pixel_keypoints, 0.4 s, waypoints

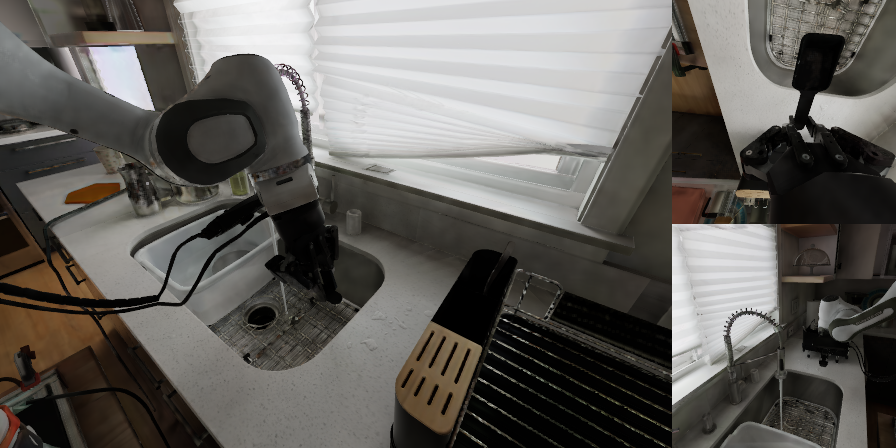R -18 107 481, 28 89 36, 51 -46 73, 23. Camera 479, -2 -85 -52

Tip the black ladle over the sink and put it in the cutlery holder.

R468500503488602520494591486
